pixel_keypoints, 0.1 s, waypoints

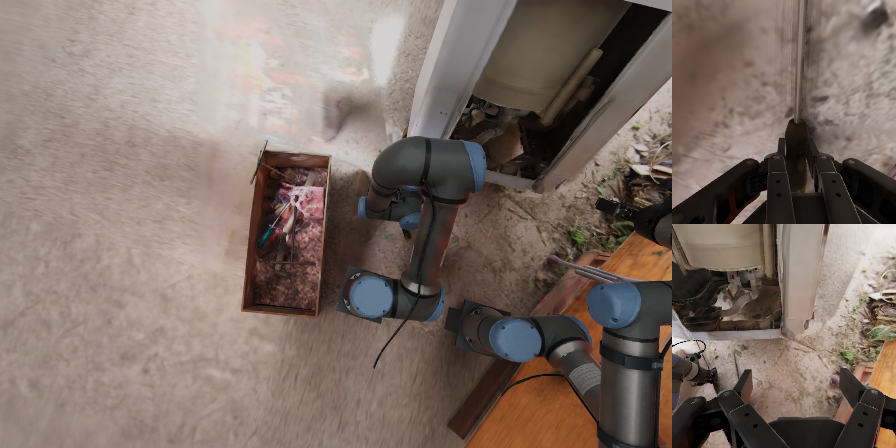R 667 -43 807, 14 -31 94, 96 26 -5, 87. L 285 -22 1459, 6 41 91, 96 -27 5, 23. Camera 1456, 1 -17 -99

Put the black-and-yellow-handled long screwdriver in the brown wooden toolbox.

L570471484570490485564492485
